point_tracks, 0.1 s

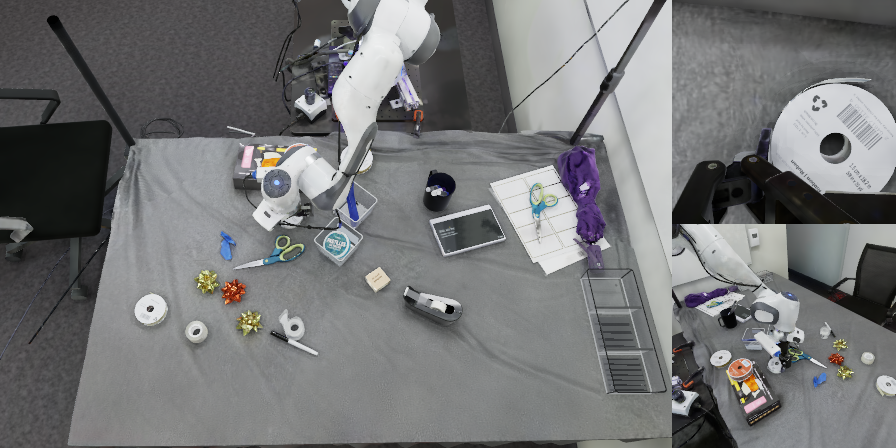R -138 -25 1565, 0 20 98, 100 -1 0, 85. Camera 1392, 0 -45 -89
0: (286.1, 206.2, 1.448)
1: (272.2, 215.9, 1.565)
2: (307.4, 215.6, 1.565)

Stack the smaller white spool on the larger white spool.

0: (286.3, 205.9, 1.448)
1: (277.6, 215.8, 1.565)
2: (302.0, 215.7, 1.566)
